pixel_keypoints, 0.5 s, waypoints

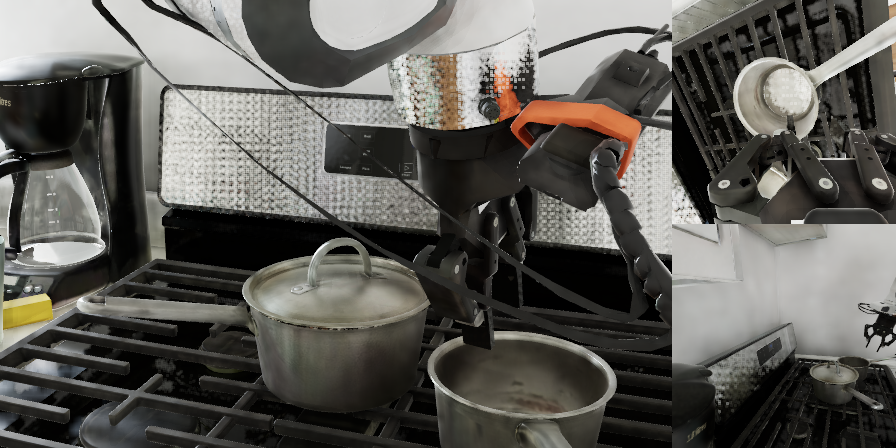R 113 63 583, 20 83 52, -55 54 -64, 44. Camera 432, 0 -96 -29

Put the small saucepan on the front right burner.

R618424490654604490613684488
